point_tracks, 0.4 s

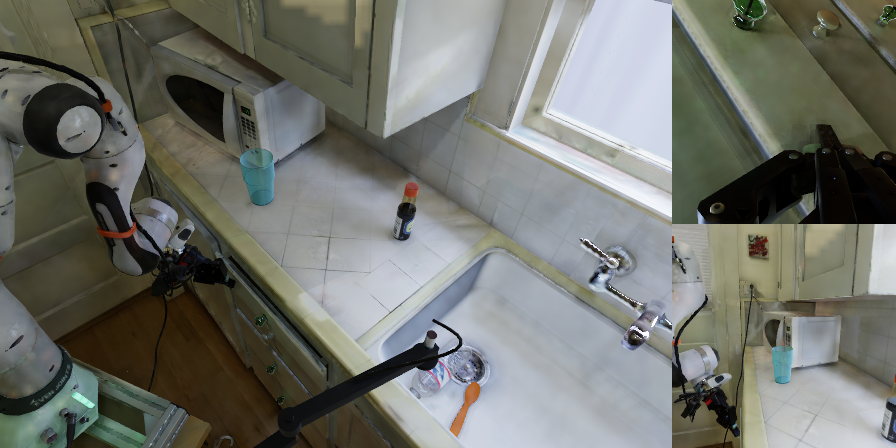R -286 160 1164, 70 51 49, -70 38 60, 0. Camera 827, 1 -70 -72
0: (192.0, 262.2, 1.105)
1: (232.5, 281.9, 1.158)
2: (228.4, 284.1, 1.170)

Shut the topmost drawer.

0: (199.0, 259.9, 1.120)
1: (239.8, 277.4, 1.173)
2: (236.0, 279.6, 1.186)
